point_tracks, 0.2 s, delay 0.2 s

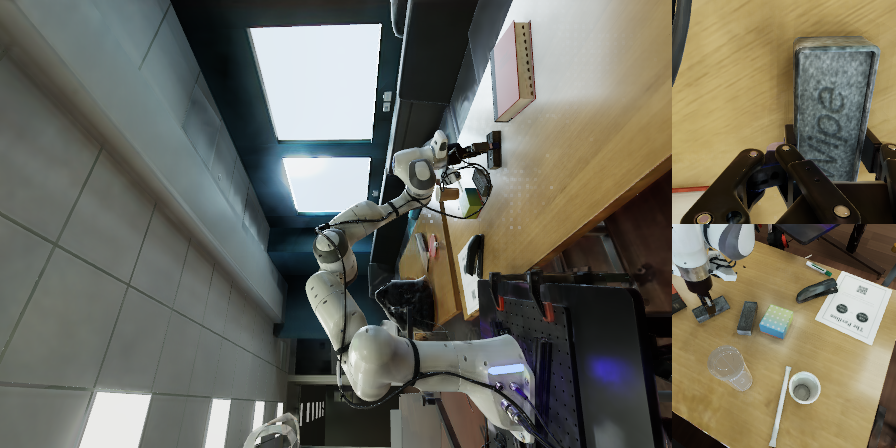R 541 -263 1124, 99 -15 -5, 5 1 100, 50. Camera 514, -100 1 4
0: (457.7, 153.6, 1.129)
1: (497.1, 145.4, 1.089)
2: (488.3, 150.4, 1.159)

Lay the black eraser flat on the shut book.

0: (442.4, 151.2, 1.125)
1: (479.0, 144.4, 1.105)
2: (475.6, 146.7, 1.134)
